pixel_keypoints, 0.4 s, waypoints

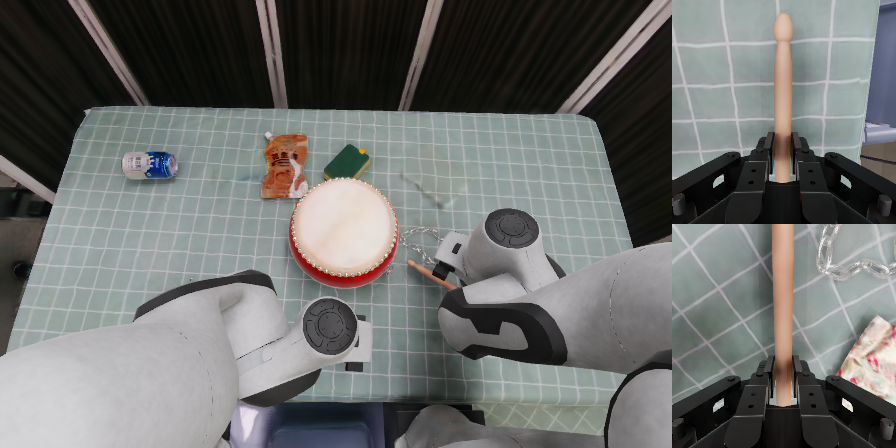R 284 153 818, 13 45 88, 54 -78 32, 15. L -50 245 775, -13 37 92, -8 92 -38, 14. Camera 856, 1 -37 -93

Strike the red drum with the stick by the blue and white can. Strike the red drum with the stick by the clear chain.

R644579500630613503635601497 L479674500473689504475674497
